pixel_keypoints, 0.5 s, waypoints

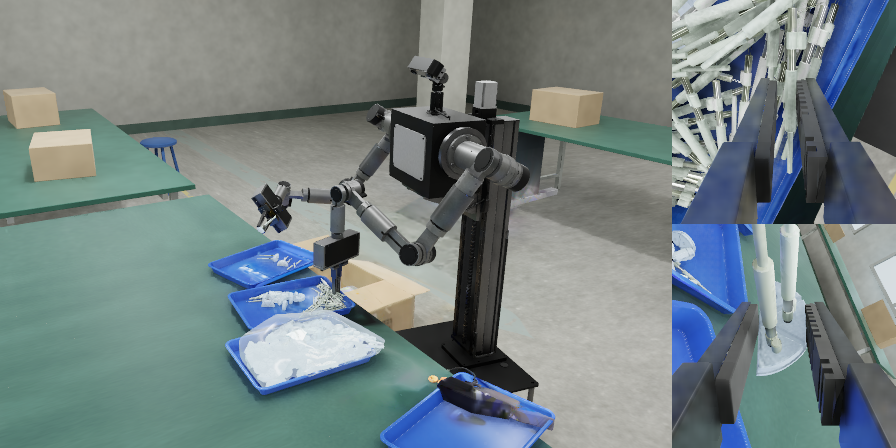R -247 13 2006, -17 51 -85, -55 -76 -34, 19. L 0 201 1852, -2 94 35, 68 -24 69, 8. Camera 864, 0 -94 -34

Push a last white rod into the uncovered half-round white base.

R435480500428509499424503502 L500545501501597500497600503
